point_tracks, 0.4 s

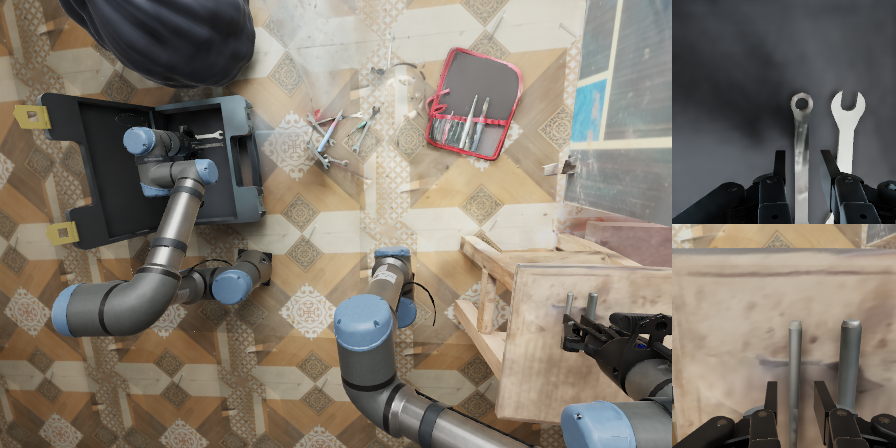R 470 191 618, 12 -19 97, 99 1 -12, 26. L -505 -287 1165, 11 -19 97, -10 -98 -18, 25. Camera 1175, -12 20 -97
0: (624.4, 359.5, 0.501)
1: (564.3, 321.4, 0.621)
2: (589.8, 322.5, 0.616)
10: (179.2, 144.4, 1.048)
11: (197.6, 139.7, 1.161)
12: (199.8, 152.2, 1.169)

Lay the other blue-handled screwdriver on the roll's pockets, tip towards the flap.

0: (632.8, 316.7, 0.450)
1: (566.3, 289.2, 0.571)
2: (593.0, 279.8, 0.563)
10: (179.2, 144.3, 1.048)
11: (197.6, 139.8, 1.161)
12: (199.7, 152.2, 1.169)
